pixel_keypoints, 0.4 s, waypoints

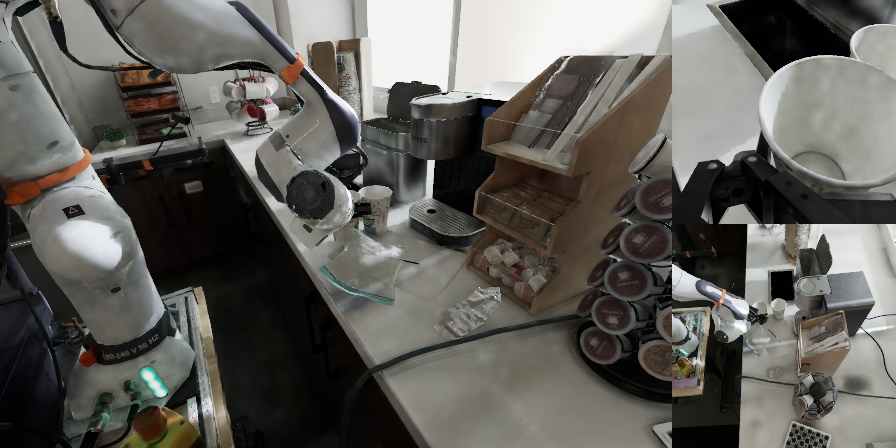R 20 -25 792, 16 6 99, 99 -2 -16, 80. Camera 464, -9 -87 -49

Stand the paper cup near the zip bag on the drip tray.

R497461480483473484528472482
